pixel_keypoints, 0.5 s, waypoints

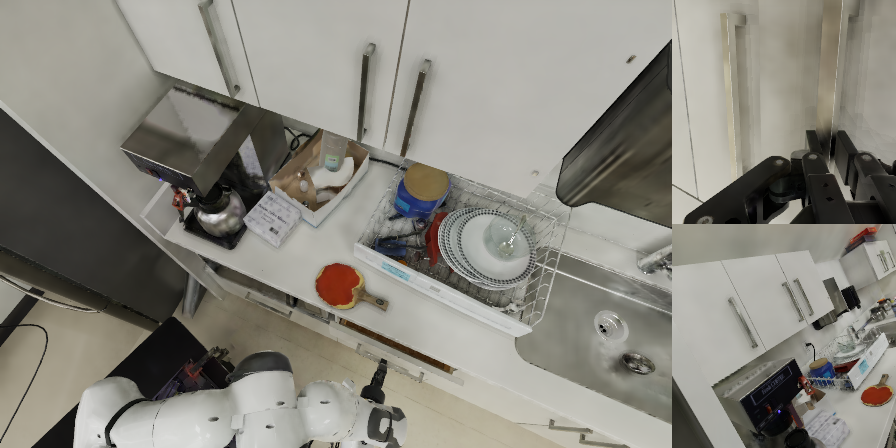R 155 470 1215, 33 -44 83, 23 -82 -53, 17. Camera 1185, -1 -45 -89

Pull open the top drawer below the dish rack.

R526799466535752466538746473
